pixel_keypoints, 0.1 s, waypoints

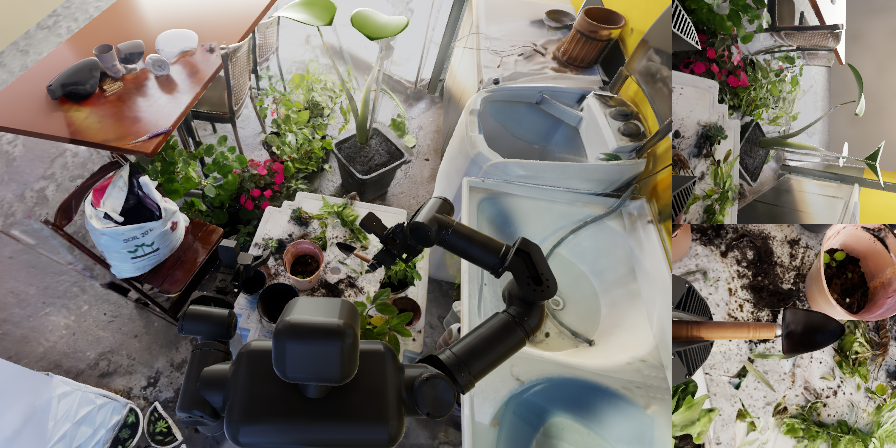R 120 127 1181, -30 39 87, 60 -63 49, 16. L -262 44 1173, 16 -61 78, 98 16 -8, 94. Camera 1257, 3 -57 -82

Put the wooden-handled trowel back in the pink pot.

R529531508516557509519551503
